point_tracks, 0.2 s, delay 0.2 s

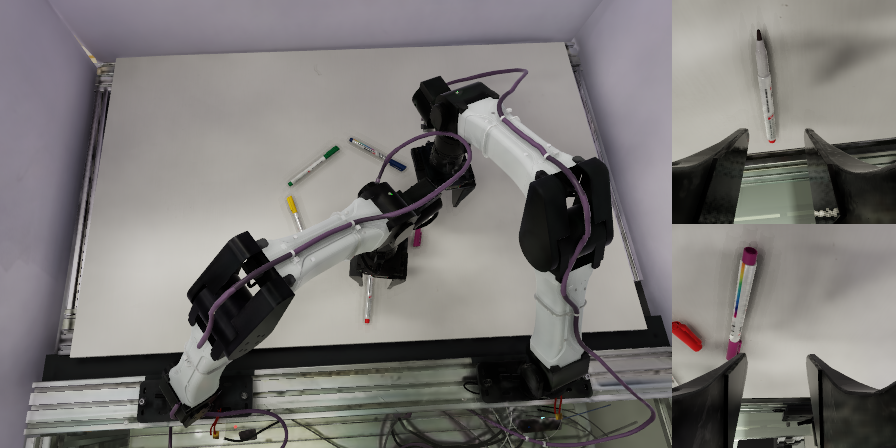R 210 -47 906, 4 43 90, 99 -14 2, 47. L 75 104 851, 3 36 93, 99 9 -7, 48. Camera 884, 1 -36 -93
0: (452.5, 168.5, 0.797)
1: (424.3, 202.8, 0.905)
2: (457.3, 198.3, 0.906)
10: (379.4, 261.2, 0.739)
11: (393.7, 281.0, 0.848)
12: (357.5, 277.3, 0.853)

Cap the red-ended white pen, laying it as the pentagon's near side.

0: (453.2, 164.8, 0.787)
1: (421.8, 196.0, 0.897)
2: (455.6, 192.4, 0.900)
10: (376.4, 264.0, 0.747)
11: (388.4, 283.4, 0.858)
12: (352.8, 279.6, 0.860)
